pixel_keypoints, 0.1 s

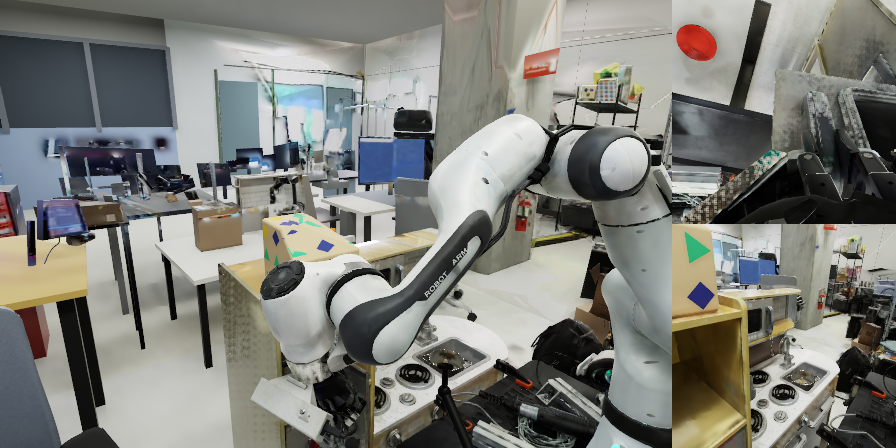R 10 355 700, 24 82 52, -80 -13 59, 21. Camera 853, 0 -97 -26

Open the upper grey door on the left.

R479734486500802493491794476
